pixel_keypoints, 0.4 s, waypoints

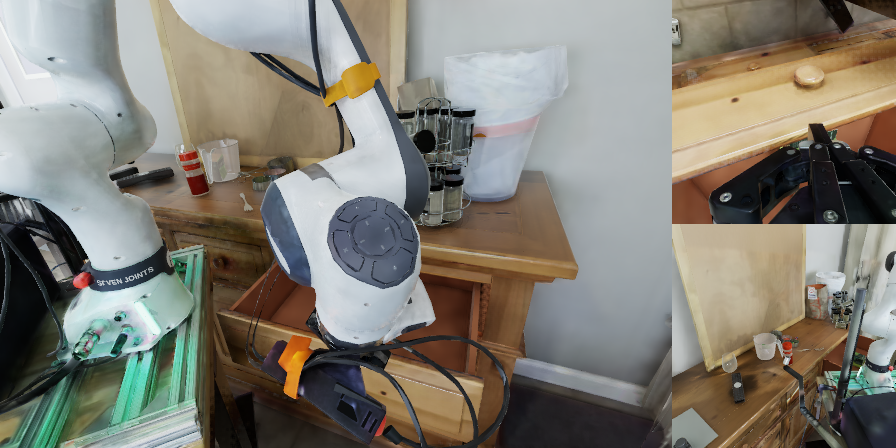R 13 203 521, -5 56 83, -86 -44 25, 0. Camera 352, -8 -89 -46

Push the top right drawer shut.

R525758517524742544511729540
